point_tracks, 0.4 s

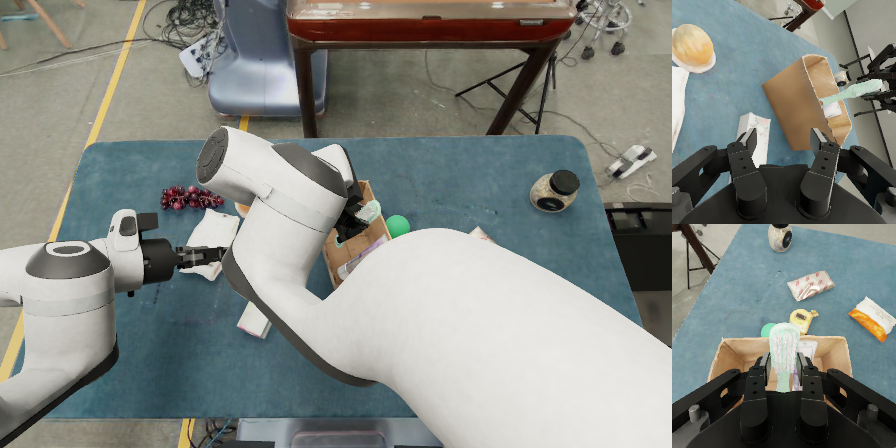R 40 -16 680, 56 19 81, 27 88 -39, 30. L -212 55 702, 74 -6 67, 67 -8 -74, 60. Camera 859, -1 -41 -91
0: (319.2, 199.6, 0.583)
1: (353.5, 204.0, 0.690)
2: (361.3, 227.1, 0.670)
10: (159.9, 260.2, 0.621)
11: (235.7, 252.0, 0.672)
12: (217.3, 253.0, 0.731)

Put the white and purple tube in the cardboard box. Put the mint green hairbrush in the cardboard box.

0: (320.7, 214.4, 0.633)
1: (354.7, 222.5, 0.733)
2: (357.6, 231.3, 0.726)
10: (134.2, 268.9, 0.636)
11: (208.4, 249.5, 0.686)
12: (195.5, 260.5, 0.745)
